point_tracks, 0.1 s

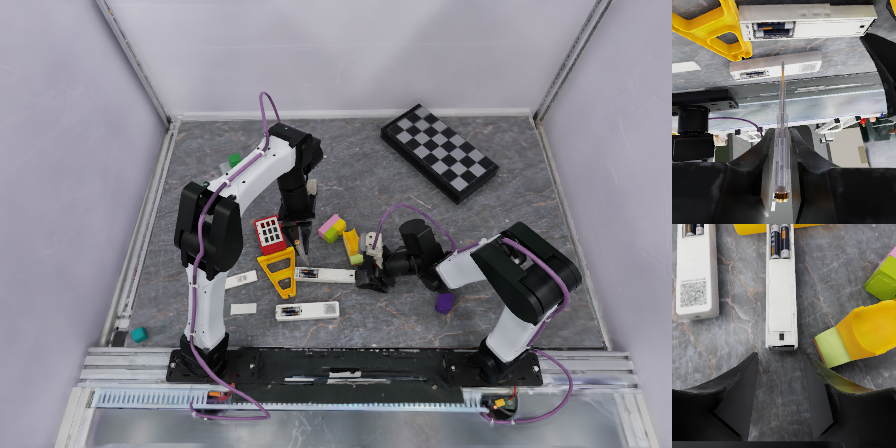R 60 126 992, -88 17 45, 9 -86 50, 43. L -75 52 903, 14 81 58, 99 -7 -13, 13. Camera 953, -3 -49 -87
0: (407.8, 269.8, 0.938)
1: (359.9, 287.7, 0.976)
2: (361.4, 263.8, 1.008)
10: (291.7, 202.0, 0.834)
11: (309.7, 246.7, 0.901)
12: (295.1, 247.7, 0.905)

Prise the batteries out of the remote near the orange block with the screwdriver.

0: (404.6, 270.1, 0.942)
1: (357.1, 288.1, 0.980)
2: (358.7, 264.4, 1.012)
10: (291.3, 202.1, 0.833)
11: (306.1, 247.6, 0.899)
12: (297.2, 248.1, 0.902)
